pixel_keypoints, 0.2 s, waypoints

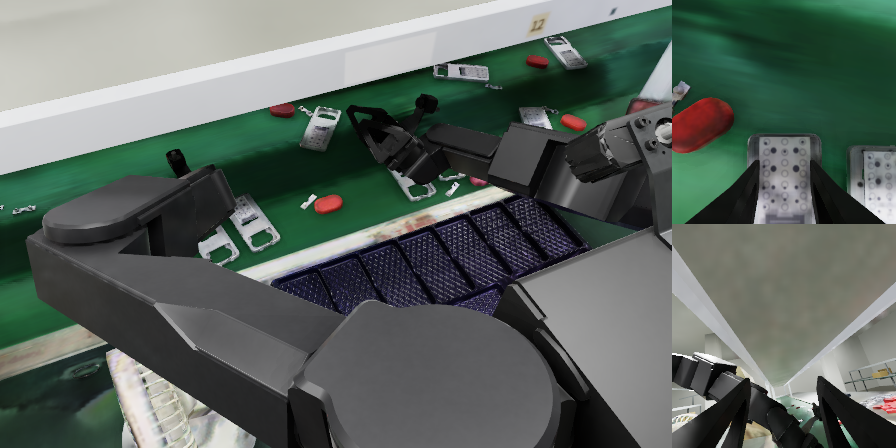R 39 -175 828, -69 -37 -62, -34 -59 73, 51. L -259 -14 939, -30 20 93, 82 -44 36, 37. Camera 747, 0 -64 -77

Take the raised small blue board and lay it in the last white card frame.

R565394499531358497514329501 L367471502381481505347506500
